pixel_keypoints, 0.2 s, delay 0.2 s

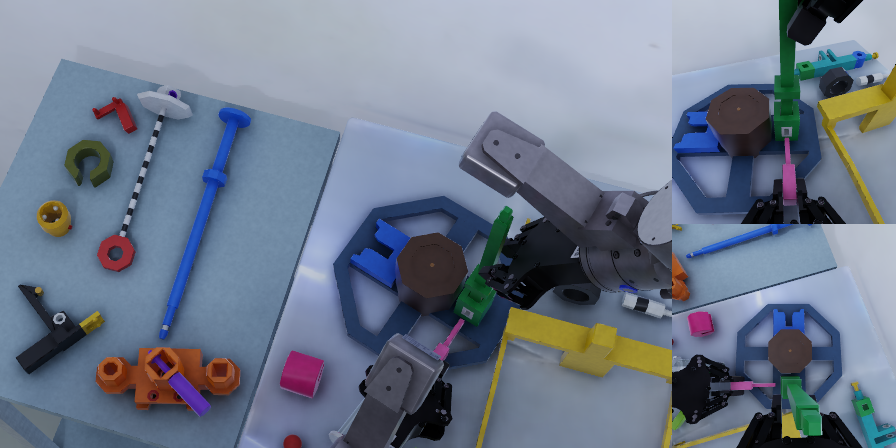R 146 33 943, -42 9 90, 56 -76 34, 23. L 92 138 1027, 49 -47 74, 83 50 -23, 12. Camera 1031, 0 -41 -91

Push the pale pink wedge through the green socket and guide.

R764536479661581481689519483 L537825500604719502587702499
